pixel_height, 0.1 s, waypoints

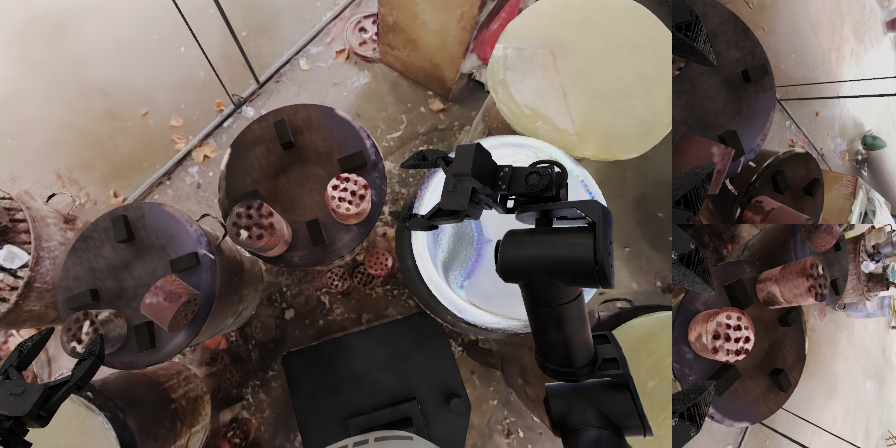R 44 666 195, -76 61 23, 26 -3 96, 85. L -540 653 -57, 8 59 81, 100 0 -10, 92. Camera 857, -10 98 19, 100 10 0

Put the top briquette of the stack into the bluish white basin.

R358196182498483499499
